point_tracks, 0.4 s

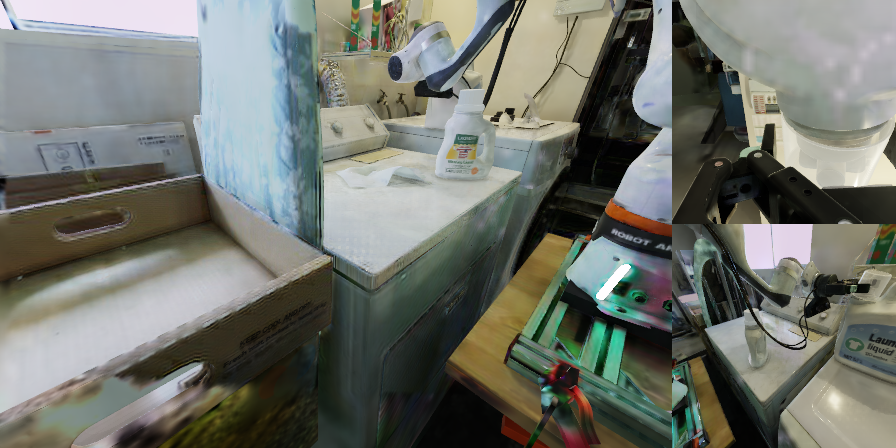R 447 -593 980, 79 -37 50, -61 -39 69, 76. Camera 247, -1 -89 -46
0: (439.3, 63.2, 0.920)
1: (471.6, 60.4, 0.947)
2: (447.2, 61.2, 1.013)

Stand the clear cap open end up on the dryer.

0: (439.4, 63.4, 0.923)
1: (464.6, 60.7, 0.968)
2: (453.6, 61.1, 0.998)
